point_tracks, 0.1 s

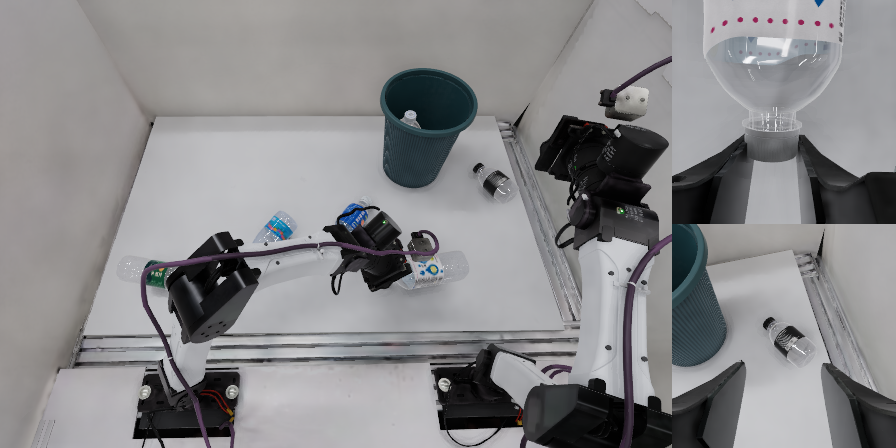R 408 -137 671, 20 -68 71, 98 19 -9, 50. L 115 125 862, 58 32 75, 25 81 -53, 29. Camera 854, 1 -52 -86
0: (579.8, 188.3, 0.586)
1: (542.1, 144.5, 0.674)
2: (581.9, 151.3, 0.668)
10: (358.0, 266.0, 0.772)
11: (388.9, 287.5, 0.849)
12: (382.2, 268.9, 0.875)

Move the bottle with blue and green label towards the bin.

0: (579.8, 188.2, 0.586)
1: (542.0, 144.5, 0.674)
2: (582.0, 151.4, 0.668)
10: (363.3, 268.2, 0.780)
11: (392.9, 280.1, 0.866)
12: (389.8, 272.5, 0.876)
